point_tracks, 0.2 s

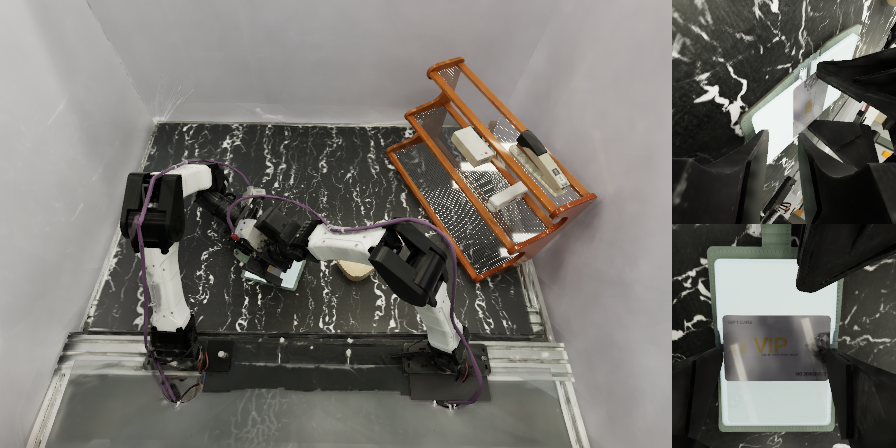R -164 105 987, -57 25 78, 29 -83 48, 85. L -218 63 1011, 71 58 40, 61 -22 -76, 22. Camera 931, 1 -51 -86
0: (295.9, 255.2, 0.893)
1: (266.5, 281.6, 0.962)
2: (281.0, 246.6, 1.012)
10: (218.1, 221.7, 0.962)
11: (258.8, 246.0, 0.995)
12: (251.9, 248.6, 1.027)

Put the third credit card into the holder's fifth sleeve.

0: (295.9, 255.2, 0.893)
1: (266.8, 281.0, 0.963)
2: (280.8, 247.2, 1.011)
10: (217.9, 222.9, 0.969)
11: (258.2, 247.1, 1.002)
12: (251.4, 249.5, 1.034)
